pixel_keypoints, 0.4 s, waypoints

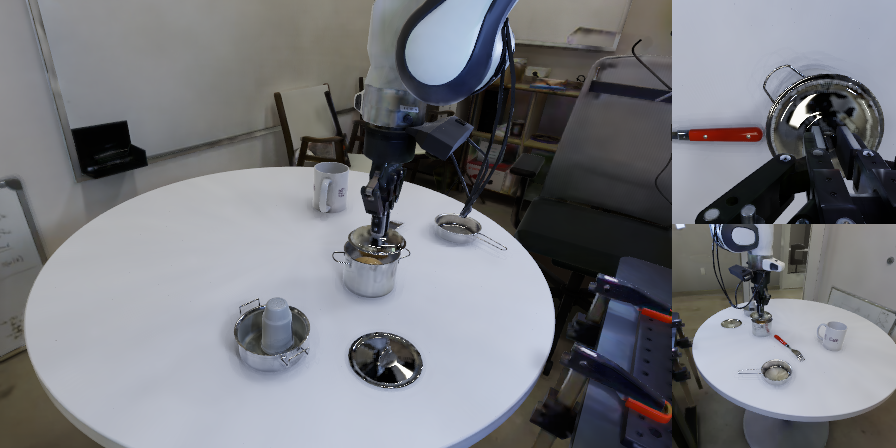R 70 3 651, -5 89 44, -48 37 -80, 15. Camera 414, 5 -88 -46

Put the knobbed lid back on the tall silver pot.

R547399507541501501537508520
